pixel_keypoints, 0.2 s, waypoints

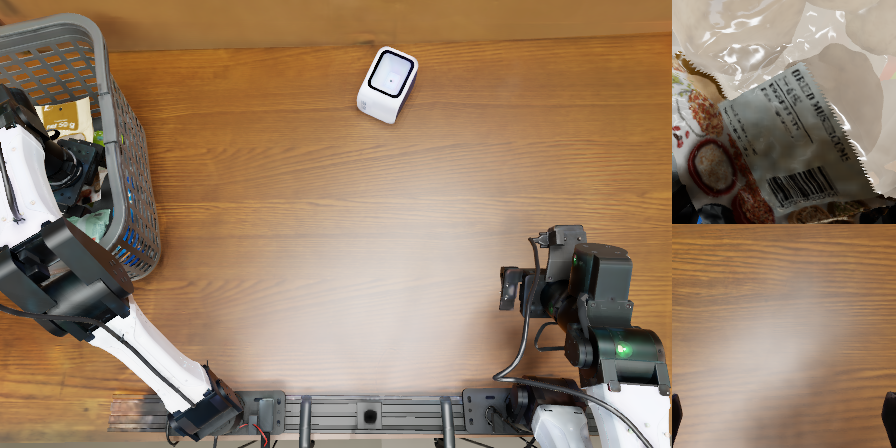R 317 78 767, 2 -26 96, 100 -2 -2, 99. L -435 -65 869, 0 22 97, 26 -94 22, 83. Camera 904, -3 -33 -95

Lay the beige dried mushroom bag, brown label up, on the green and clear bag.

R733622500662575500735572500 L230420532276422527256494525
